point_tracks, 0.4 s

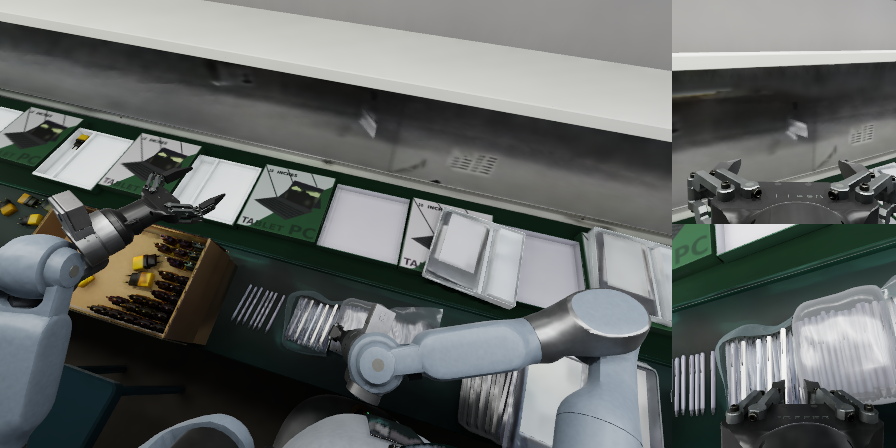R 6 274 804, -21 16 96, 86 49 11, 19. L -259 -89 643, 62 -51 59, 77 55 -32, 103. Camera 932, 0 -52 -85
0: (350.5, 340.7, 0.689)
1: (331.9, 327.8, 0.802)
2: (345.2, 334.9, 0.806)
10: (152.1, 209.1, 0.572)
11: (228.8, 196.4, 0.624)
12: (190.2, 165.6, 0.663)

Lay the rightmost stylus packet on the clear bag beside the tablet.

0: (345.0, 340.1, 0.707)
1: (327.7, 327.9, 0.821)
2: (340.6, 335.0, 0.825)
